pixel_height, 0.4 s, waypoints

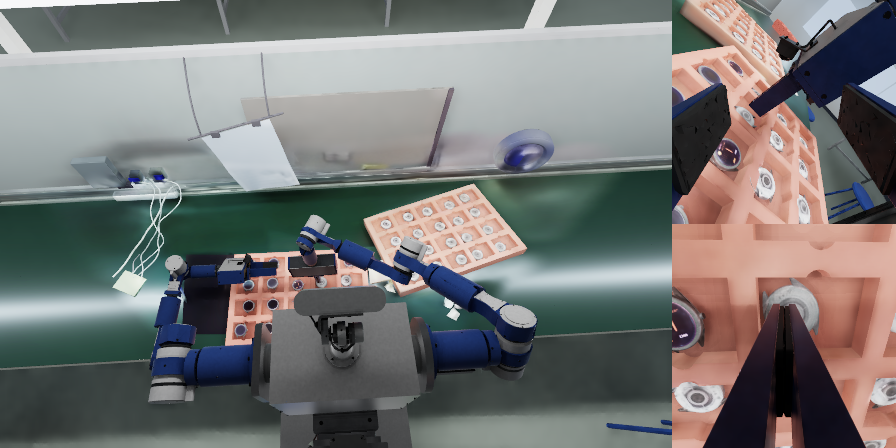R -85 1218 524, 7 99 7, 100 -7 4, 0. L -237 1138 529, 99 9 8, 12 -73 -68, 64. Camera 1285, -2 85 53, 100 2 0

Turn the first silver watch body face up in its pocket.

R318279063499500493500 L274269145504504490498
